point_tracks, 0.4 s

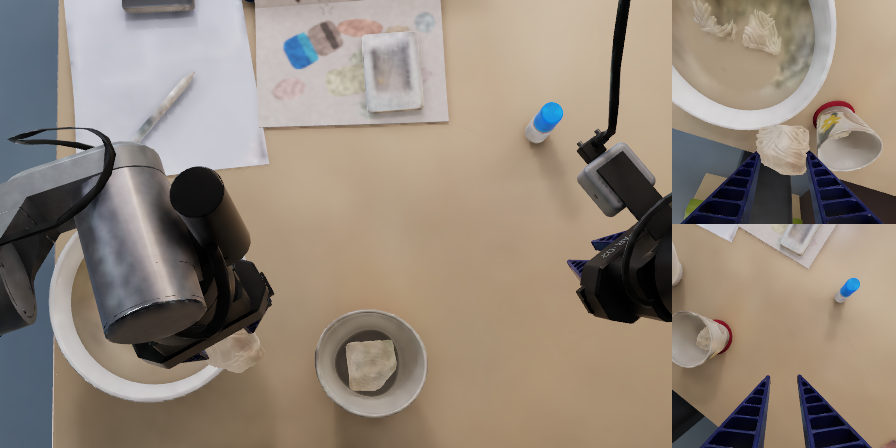R 226 27 826, -33 -8 94, 78 -58 23, 29. L -104 108 857, 8 31 95, 87 -48 8, 45. Camera 1031, 0 -17 -99
0: (677.5, 270.9, 0.713)
1: (567.3, 270.1, 0.820)
2: (606.5, 238.2, 0.831)
10: (195.7, 310.2, 0.744)
11: (255.8, 321.7, 0.860)
12: (194.2, 356.3, 0.854)

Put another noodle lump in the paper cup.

0: (677.4, 270.8, 0.713)
1: (567.1, 270.3, 0.820)
2: (606.8, 238.0, 0.831)
10: (256.7, 322.1, 0.741)
11: (304.2, 328.5, 0.858)
12: (258.5, 364.7, 0.852)
